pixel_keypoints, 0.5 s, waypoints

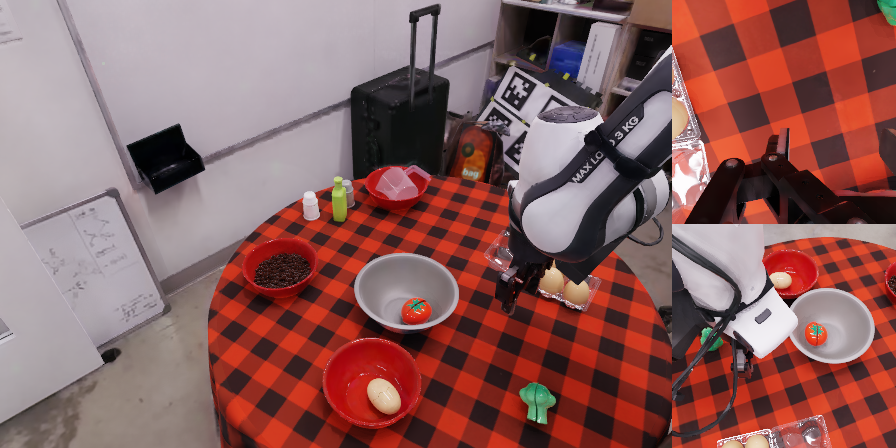R 313 130 776, 7 79 61, -78 42 -47, 63. Camera 718, -5 -78 -62

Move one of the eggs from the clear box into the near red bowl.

R762491581756552573729584577
